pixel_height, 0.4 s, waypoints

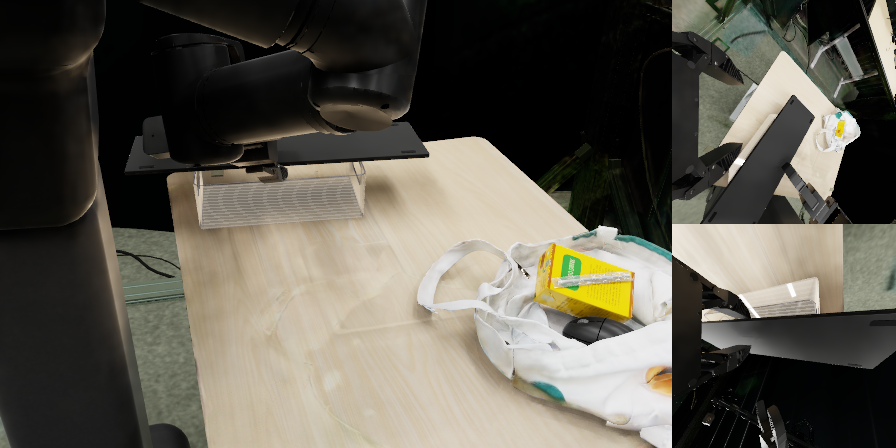R -87 442 949, 19 60 78, -8 -78 62, 48. L -74 353 1189, 44 78 -44, -70 0 -71, 94. Camera 553, 0 51 86, 100 0 0

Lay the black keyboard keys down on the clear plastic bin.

R279161112500500500501 L293044200500500500499
